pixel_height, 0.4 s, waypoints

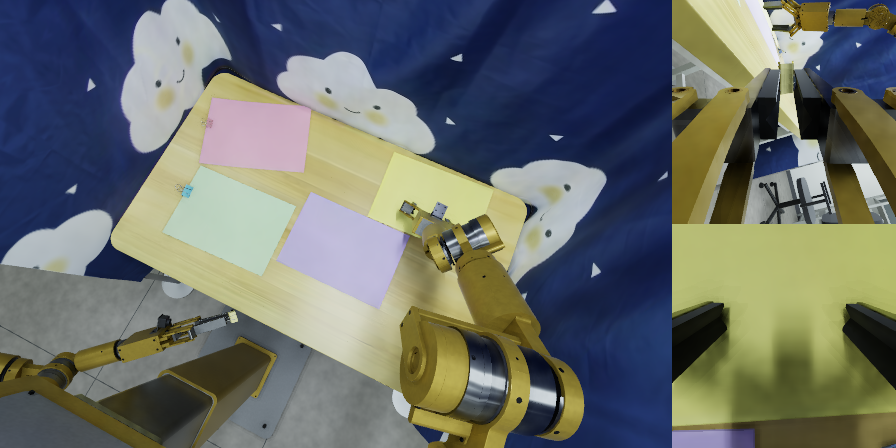R 259 888 251, 22 87 43, 89 1 -47, 85. L -277 863 -28, 96 0 28, 9 -94 -33, 11. Camera 893, 1 97 24, 100 -1 0

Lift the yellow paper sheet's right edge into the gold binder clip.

R432216004500501500499 L221321030500500500494
